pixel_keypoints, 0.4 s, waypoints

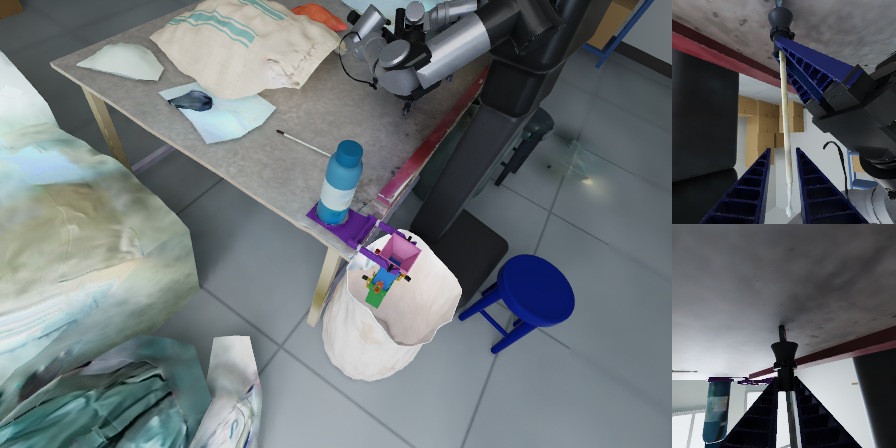R 266 -449 1356, -7 98 17, 99 5 14, 18. L 281 -508 1264, 68 20 70, -28 -82 50, 27. Camera 868, 17 -56 -81

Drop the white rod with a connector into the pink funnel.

R575267503570318504574319502 L564250500581269502587284498
